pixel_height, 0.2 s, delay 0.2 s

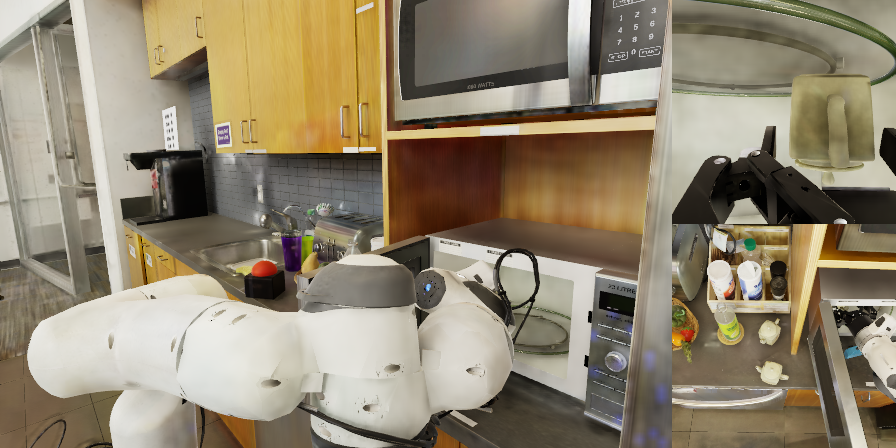R 341 391 957, 57 38 73, -79 0 61, 76. Camera 504, -1 19 98, 100 4 0

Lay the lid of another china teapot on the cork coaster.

R474300145500500500501
